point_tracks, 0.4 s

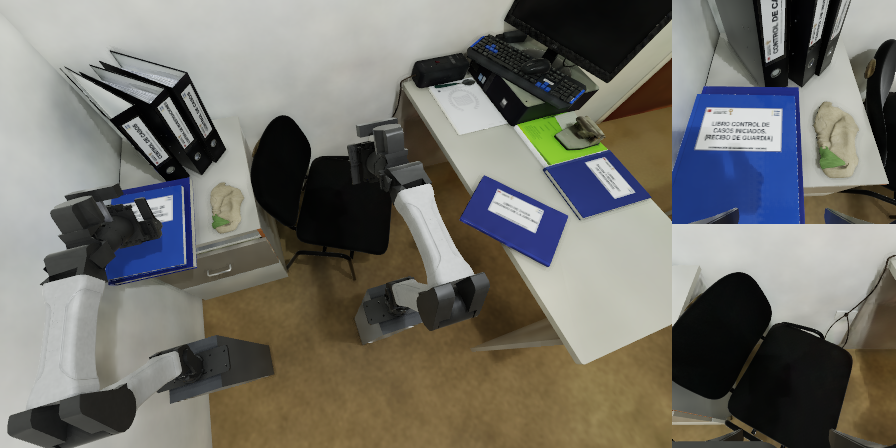R 88 -148 805, -23 -40 89, 96 -24 14, 74. L -491 13 741, -19 -39 90, 97 -23 11, 74. Camera 906, 0 -42 -91
0: (383.8, 182.9, 0.699)
1: (351.4, 174.7, 0.799)
2: (383.3, 167.4, 0.812)
10: (122.4, 251.6, 0.633)
11: (163.3, 225.1, 0.746)
12: (125.3, 233.4, 0.736)

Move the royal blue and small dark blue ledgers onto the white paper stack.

0: (372.1, 185.3, 0.713)
1: (338.2, 175.0, 0.803)
2: (369.2, 170.4, 0.828)
10: (111.2, 247.2, 0.638)
11: (154.6, 226.1, 0.754)
12: (119.4, 229.6, 0.743)
